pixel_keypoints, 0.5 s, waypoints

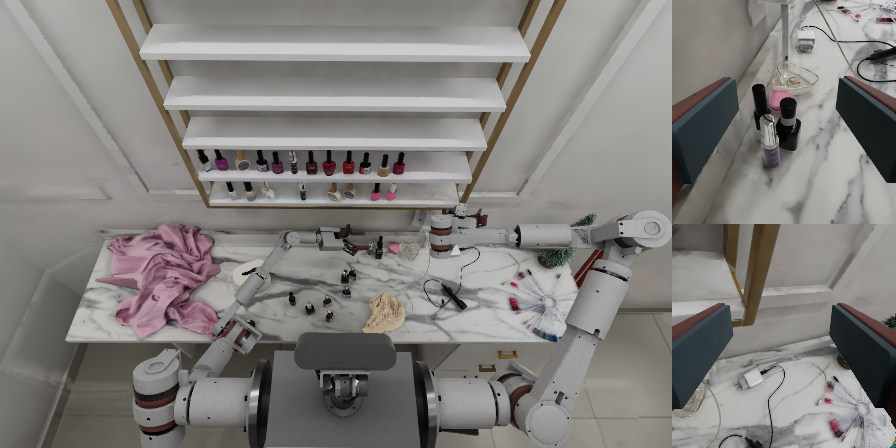R 392 -39 1100, 49 -33 81, 87 16 -46, 59. L 110 62 1410, 89 5 44, 22 82 -54, 59. Camera 1359, 1 -55 -83

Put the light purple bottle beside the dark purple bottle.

R622500500616477502647483498 L498526517528540515522511518
